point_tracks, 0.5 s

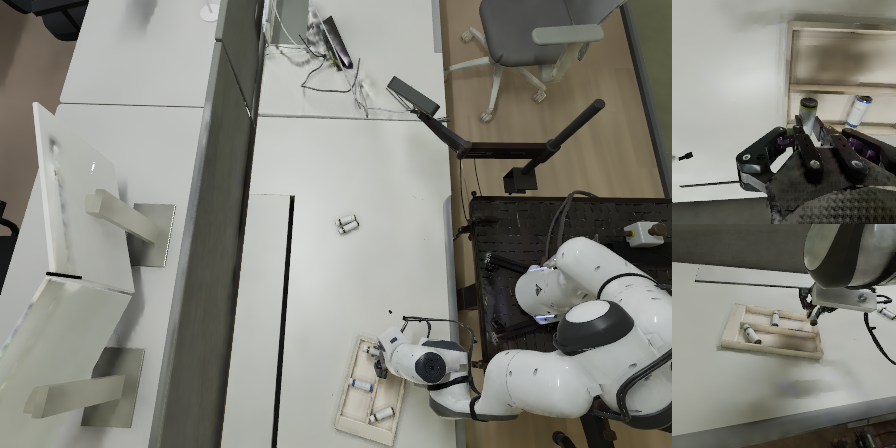R 128 405 1184, -26 22 94, -25 92 -29, 23. Camera 1325, 0 -30 -95
0: (391.6, 356.2, 1.071)
1: (378.0, 345.2, 1.190)
2: (375.1, 359.0, 1.178)

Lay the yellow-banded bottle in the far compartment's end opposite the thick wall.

0: (384.8, 358.4, 1.085)
1: (370.9, 350.7, 1.200)
2: (369.4, 357.0, 1.195)
